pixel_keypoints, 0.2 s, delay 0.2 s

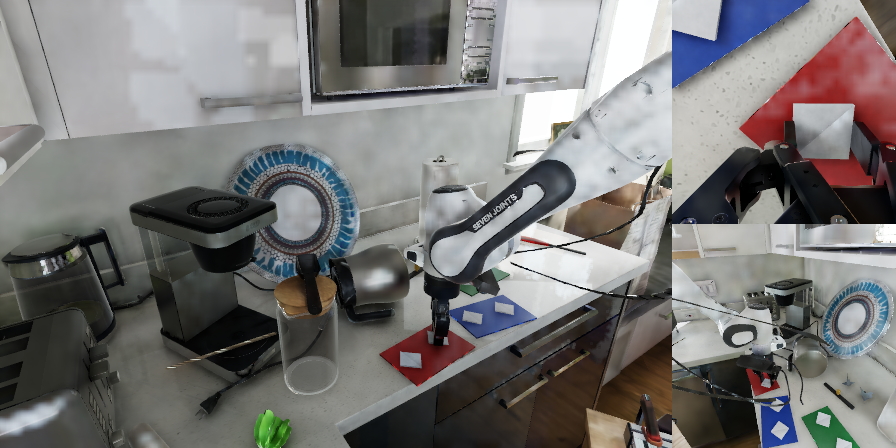R 230 249 847, 3 92 38, -17 38 -91, 45. Camera 576, -3 -92 -38

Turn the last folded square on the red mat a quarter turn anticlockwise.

R608578475603630489606667463
